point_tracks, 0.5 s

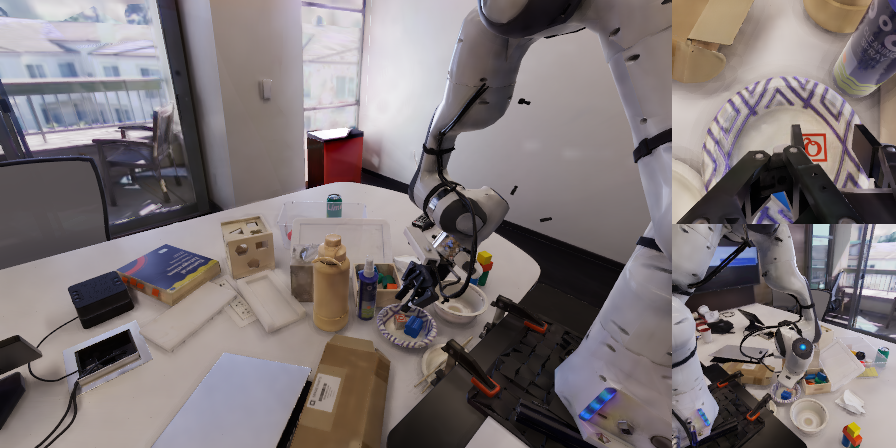R 171 201 841, -55 76 34, -14 -48 87, 41. Camera 655, 2 -88 -47
0: (433.1, 268.9, 0.800)
1: (406.5, 310.8, 0.814)
2: (399.1, 294.4, 0.867)

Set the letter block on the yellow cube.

0: (432.6, 273.4, 0.799)
1: (407.9, 316.1, 0.815)
2: (400.3, 299.4, 0.868)
